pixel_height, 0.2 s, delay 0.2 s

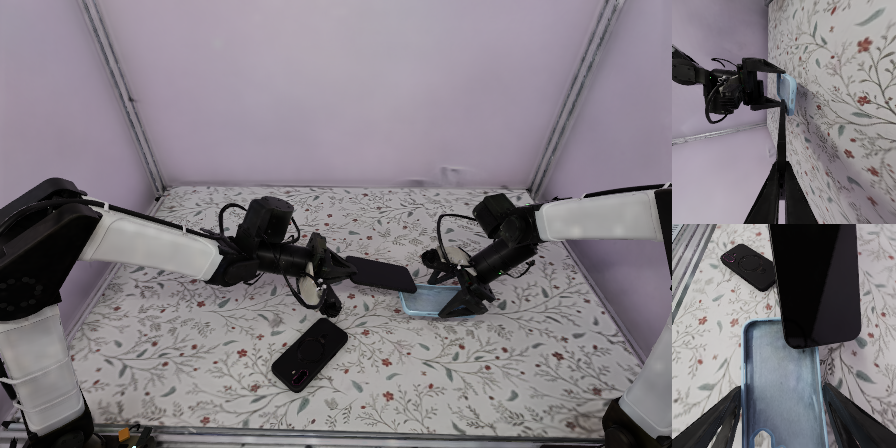R 200 570 453, -67 74 -5, -4 2 100, 75. L 21 505 462, 90 41 15, -40 91 -10, 8. Camera 643, -1 64 77, 100 1 0

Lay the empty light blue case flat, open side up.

R437286052501501492460 L320263124501488502492
